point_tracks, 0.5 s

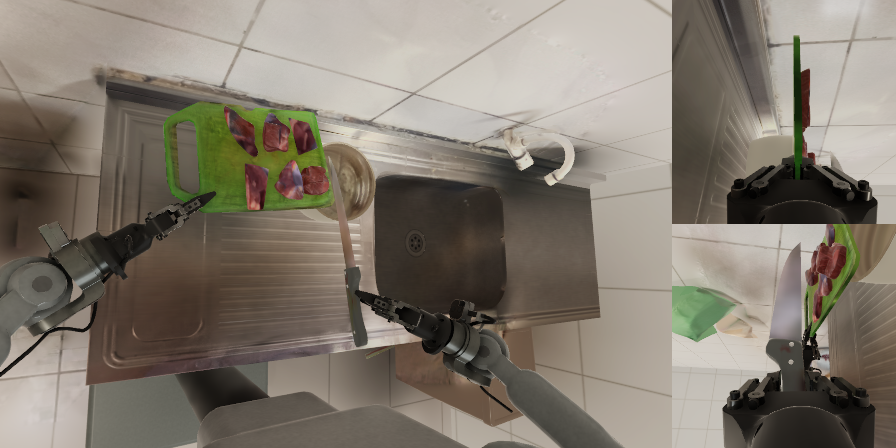R 38 124 669, -85 -45 -29, -35 6 94, 30. L -217 -50 652, 70 -53 47, 50 -10 -86, 7. Camera 903, 50 -10 -86
0: (410.4, 318.6, 0.703)
1: (363.1, 295.1, 0.645)
2: (351.8, 291.8, 0.692)
10: (145.7, 232.9, 0.595)
11: (212.6, 194.2, 0.640)
12: (209.3, 196.8, 0.664)

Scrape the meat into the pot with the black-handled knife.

0: (352.9, 328.9, 0.651)
1: (292.9, 305.6, 0.604)
2: (289.8, 303.8, 0.623)
10: (147.2, 232.3, 0.596)
11: (213.5, 193.9, 0.644)
12: (211.0, 195.8, 0.661)
